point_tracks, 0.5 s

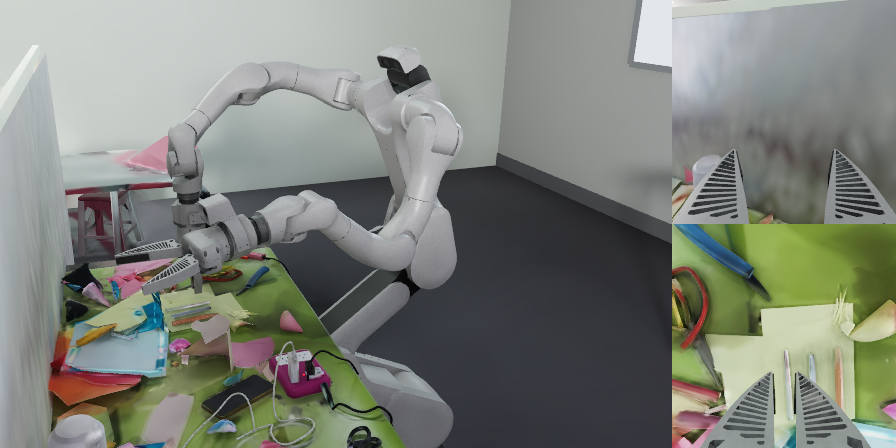R -371 164 1761, 0 94 34, 39 31 -87, 27. L -364 89 1190, -80 30 -51, -60 -35 72, 119. Base. Camera 821, 0 -94 -34
0: (193.1, 243.8, 1.720)
1: (194.9, 282.3, 1.781)
2: (198.4, 289.2, 1.741)
10: (194.6, 251.7, 1.252)
11: (119.9, 258.4, 1.240)
12: (148.7, 289.5, 1.140)
base: (0.000, 0.000, 0.000)

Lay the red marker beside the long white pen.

0: (189.5, 228.3, 1.734)
1: (193.3, 266.5, 1.798)
2: (190.4, 274.0, 1.752)
10: (194.6, 251.7, 1.252)
11: (120.0, 258.3, 1.240)
12: (148.8, 289.4, 1.140)
